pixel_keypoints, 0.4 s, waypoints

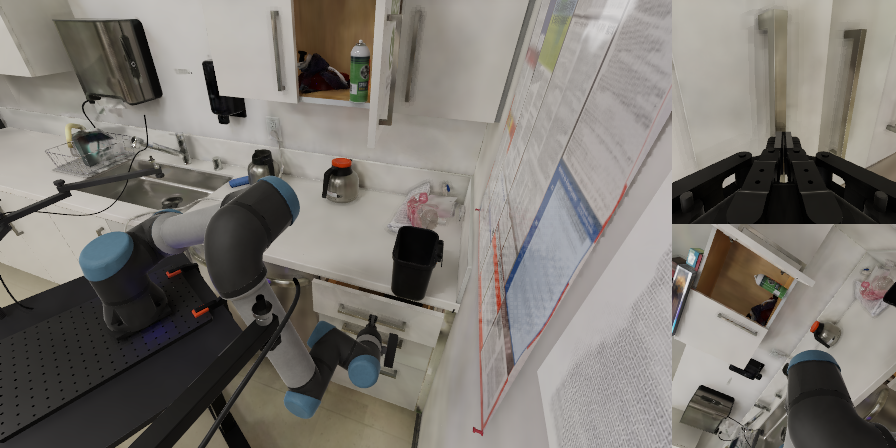R 118 335 1046, 17 -9 98, -17 98 11, 1. Camera 770, 0 -82 -57

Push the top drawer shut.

R534665520537640519536645517
